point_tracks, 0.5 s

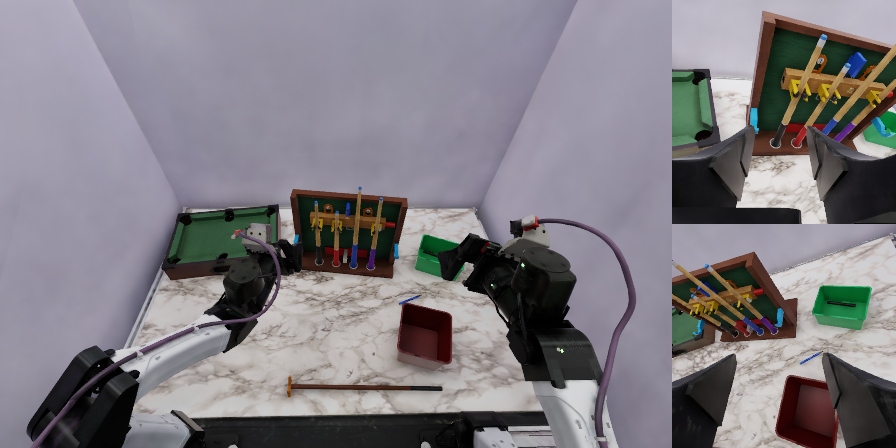R 262 73 634, -9 -51 85, 93 25 25, 90. L -121 52 777, 24 -72 65, 94 0 -35, 52. Camera 840, 1 -68 -73
0: (493.1, 301.9, 0.532)
1: (440.0, 253.4, 0.620)
2: (484.0, 265.3, 0.648)
10: (270.1, 284.8, 0.699)
11: (301.0, 245.0, 0.764)
12: (276.0, 244.4, 0.789)

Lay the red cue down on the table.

10: (290.8, 289.7, 0.732)
11: (315.4, 250.1, 0.797)
12: (296.4, 248.1, 0.812)
